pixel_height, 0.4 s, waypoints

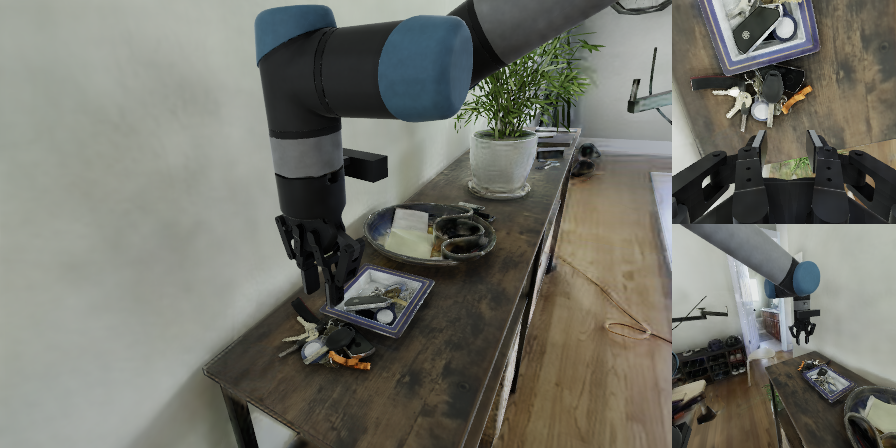R -39 267 388, 0 100 0, 69 1 -72, 36. Camera 410, -3 43 90, 100 8 0

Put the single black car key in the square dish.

R301329078500511499501
